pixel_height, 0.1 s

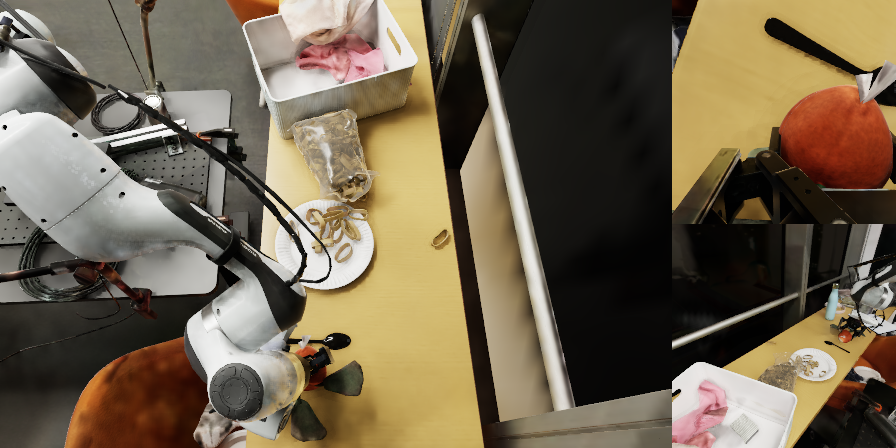R -61 912 148, 19 95 24, 88 -27 39, 69. Camera 956, 0 89 46, 100 0 0

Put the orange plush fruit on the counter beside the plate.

R309370039500499499460
